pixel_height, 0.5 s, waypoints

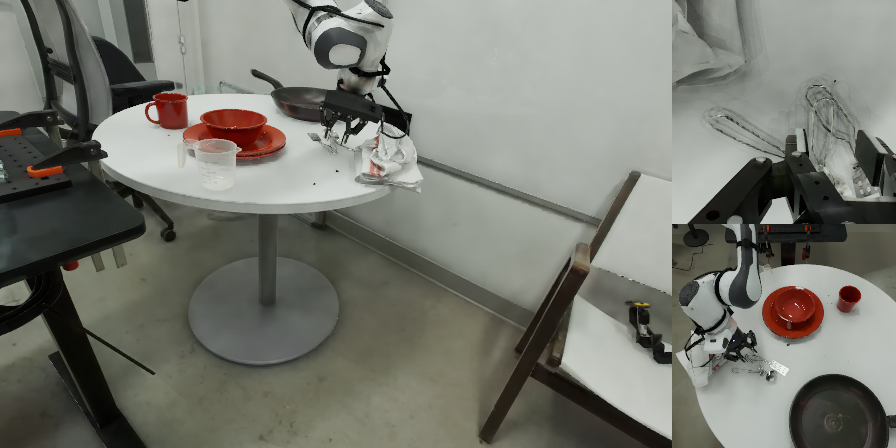R 35 315 953, -15 93 33, -98 -17 3, 40. Camera 353, 6 53 85, 99 -11 0

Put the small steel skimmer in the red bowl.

R336138037500500501499
